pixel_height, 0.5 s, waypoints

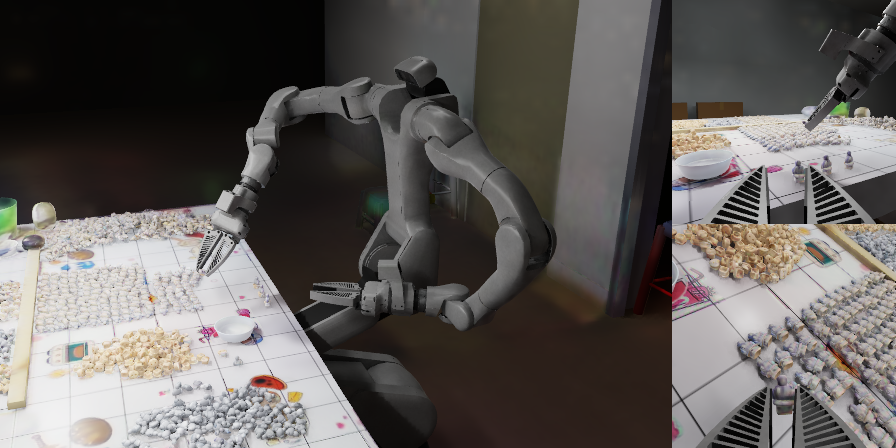R -344 735 1667, -44 75 -49, -88 -27 38, 20. L -46 746 1557, -99 -2 15, 15 0 99, 32. Base. Camera 805, 0 34 94, 100 0 0

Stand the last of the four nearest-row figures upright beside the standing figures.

R224264069447525526499 L318291059500500500501 B500500500
